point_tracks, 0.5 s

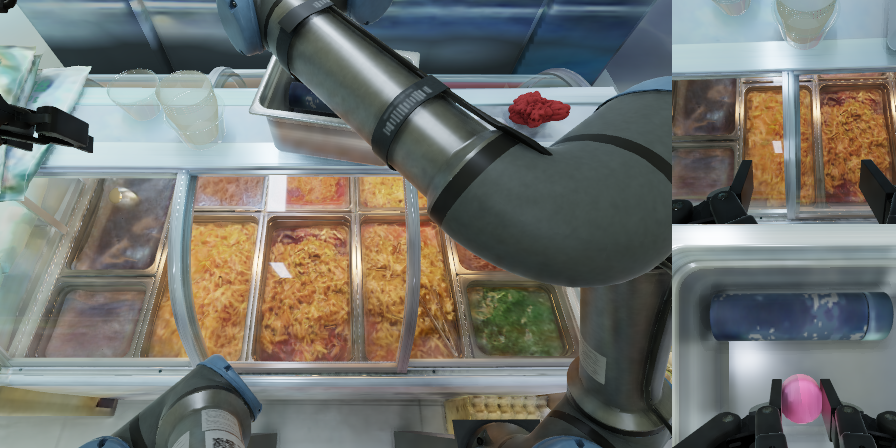R -27 -326 737, 4 27 96, 98 16 -9, 27. L -359 -104 458, -1 5 100, 100 2 1, 72. Camera 665, 0 -49 -87
0: (317.8, 19.9, 0.622)
1: (311.9, 66.2, 0.739)
2: (334.2, 68.9, 0.735)
10: (-38.1, 109.2, 0.338)
11: (94.7, 144.4, 0.459)
12: (22.9, 142.8, 0.458)

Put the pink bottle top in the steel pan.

0: (319.6, 74.1, 0.721)
1: (320.2, 107.6, 0.837)
2: (328.5, 108.6, 0.835)
10: (79.0, 58.4, 0.443)
11: (151.3, 105.5, 0.562)
12: (108.8, 103.8, 0.560)
